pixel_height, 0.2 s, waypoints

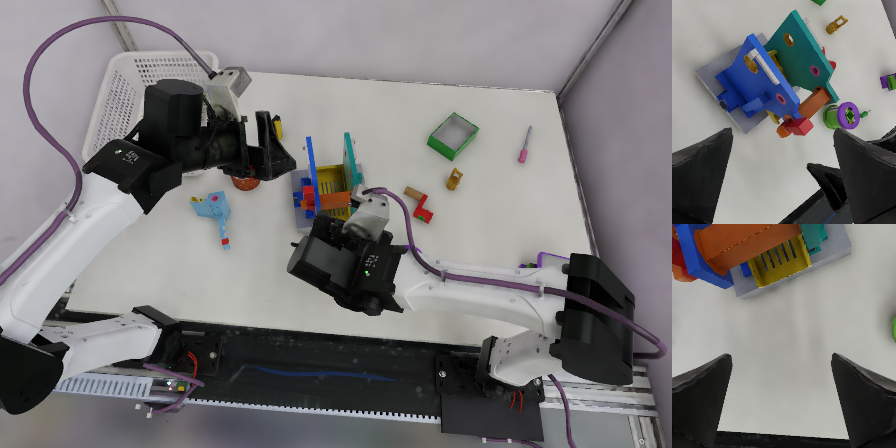R 13 701 311, -4 62 78, 95 27 -17, 84. L -100 569 421, 64 50 58, 77 -44 -47, 84. Camera 829, 1 89 46, 100 -1 0

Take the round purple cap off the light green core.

R364255139476522499501 L272158260500500500501
